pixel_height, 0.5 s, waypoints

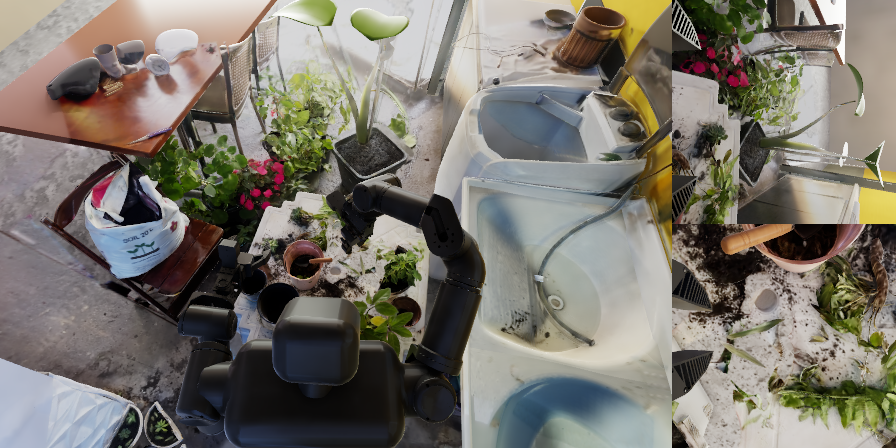R 85 1054 635, 0 99 14, 80 -9 60, 33. L -236 998 628, 17 29 94, 98 0 -17, 94. Camera 1257, 2 82 57, 100 -3 0

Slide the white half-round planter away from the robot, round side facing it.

R376241199517564506501
